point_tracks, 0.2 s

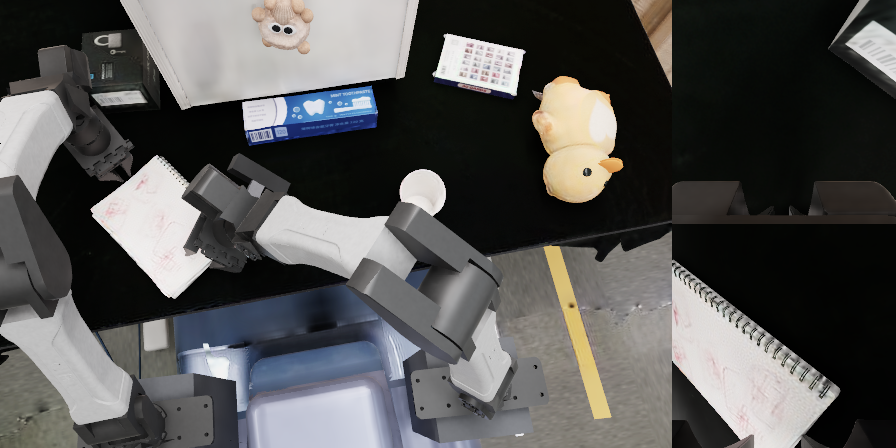R -215 54 831, -51 9 86, 79 45 42, 40. L -363 -84 888, -16 15 98, 76 -61 22, 13. Camera 830, -2 -32 -95
0: (225.7, 255.1, 0.729)
1: (184.0, 250.0, 0.819)
2: (217.6, 266.1, 0.844)
10: (103.6, 154.9, 0.771)
11: (131.2, 169.1, 0.891)
12: (115.0, 180.4, 0.884)

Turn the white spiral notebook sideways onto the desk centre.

0: (249.5, 231.2, 0.695)
1: (194.1, 232.5, 0.774)
2: (229.5, 244.0, 0.806)
10: (120.9, 154.0, 0.748)
11: (152.6, 173.2, 0.868)
12: (138.8, 187.1, 0.861)
